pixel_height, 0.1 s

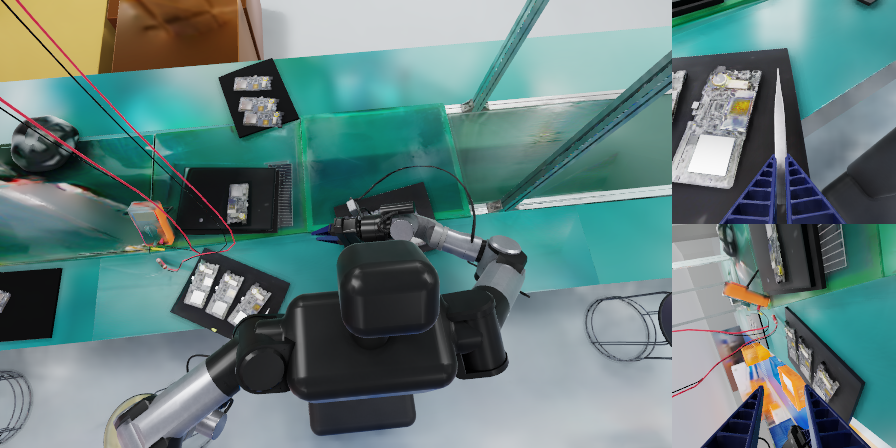R -71 1109 312, -92 38 8, 36 91 -19, 35. L -273 1229 9, 36 54 76, 90 1 -43, 9. Camera 1288, -1 95 30, 100 1 0

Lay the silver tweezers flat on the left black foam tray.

R313237178505494514501 L255336059500500500491
